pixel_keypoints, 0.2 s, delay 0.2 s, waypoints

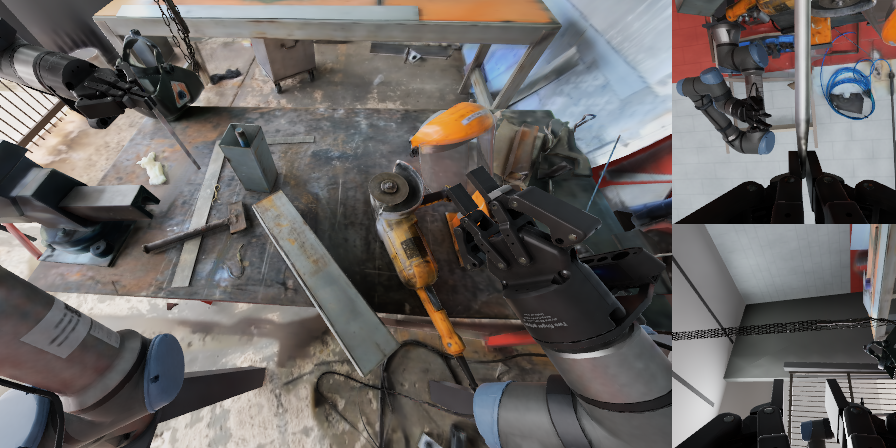R 150 -42 263, -48 -84 24, -17 36 92, 30. L -348 -224 424, 95 31 -5, 31 -87 39, 6. Camera 655, -3 -49 -87

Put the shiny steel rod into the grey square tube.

R705586500649424494616461509 L283245606338246591333255595
